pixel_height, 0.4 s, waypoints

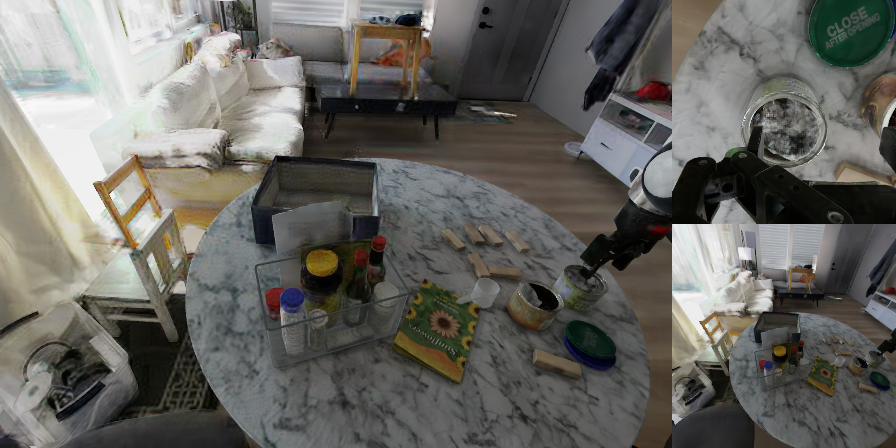R 553 451 451, 0 100 1, -95 0 -31, 87. Camera 566, 3 62 78, 100 -5 0

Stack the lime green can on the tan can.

R609276103498499500501
